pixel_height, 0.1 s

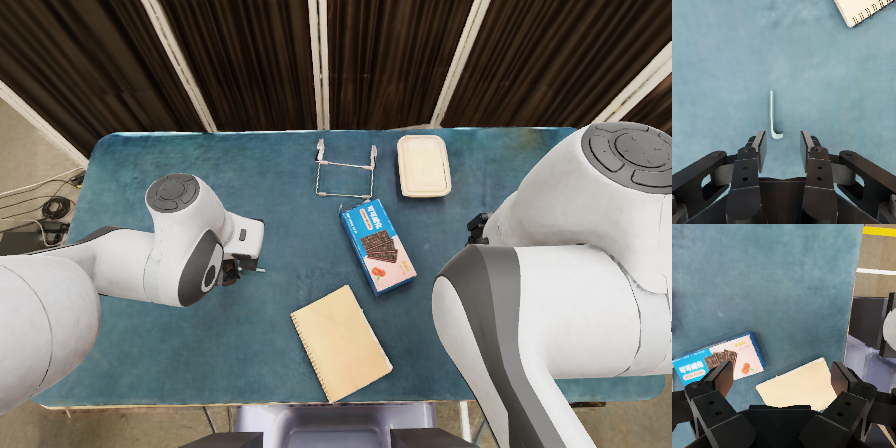R 204 531 138, 2 100 0, 5 0 -100, 85. L -221 747 231, 0 100 0, -10 0 -100, 32. Camera 844, -1 92 40, 100 1 0

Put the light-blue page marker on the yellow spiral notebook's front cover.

L239265086500500500501
